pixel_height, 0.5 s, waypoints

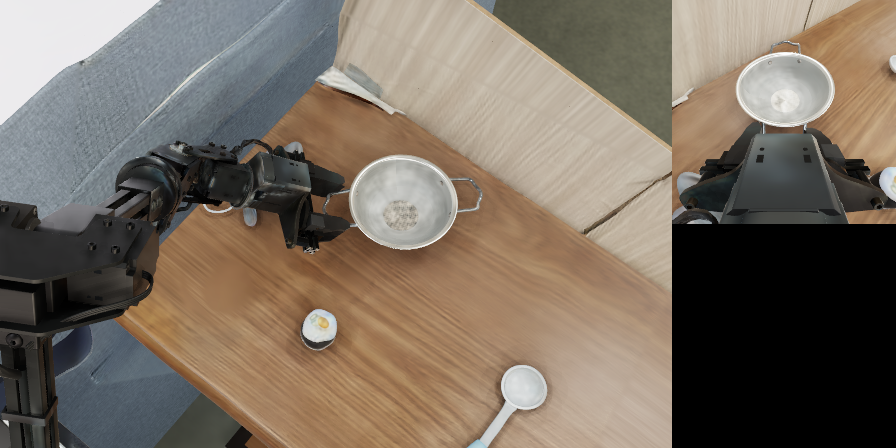R -4 748 360, 80 60 9, 15 -5 -99, 38. Camera 803, 0 91 42, 100 0 0

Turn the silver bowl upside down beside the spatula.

R356229076470483523495
